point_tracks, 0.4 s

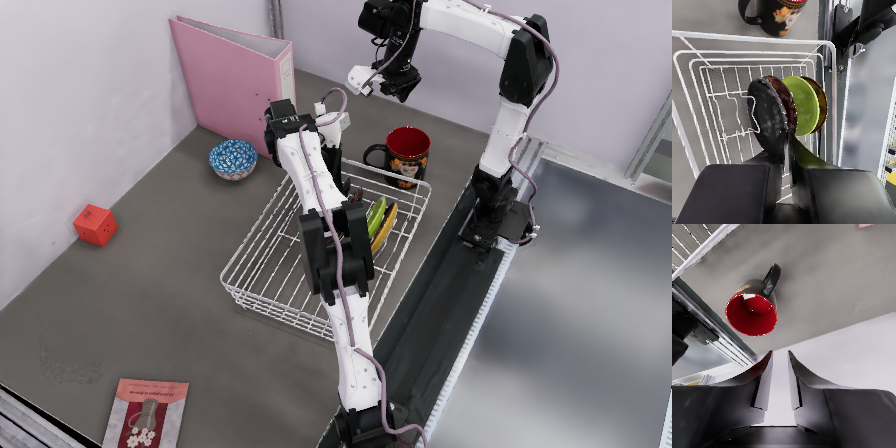R 135 -285 1285, -16 63 76, -63 -66 41, 24. L 7 -65 1151, 55 13 82, 81 14 -57, 5. Camera 1031, 0 -63 -78
0: (410.5, 49.7, 1.194)
1: (403.1, 101.6, 1.276)
2: (389.9, 90.5, 1.294)
10: (303.5, 179.6, 1.053)
11: (344.5, 192.0, 1.144)
12: (334.4, 190.6, 1.158)

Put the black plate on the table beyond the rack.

0: (410.5, 49.7, 1.194)
1: (403.0, 101.6, 1.276)
2: (389.8, 90.6, 1.294)
10: (306.3, 166.1, 1.000)
11: (350.8, 173.2, 1.090)
12: (342.5, 171.6, 1.102)
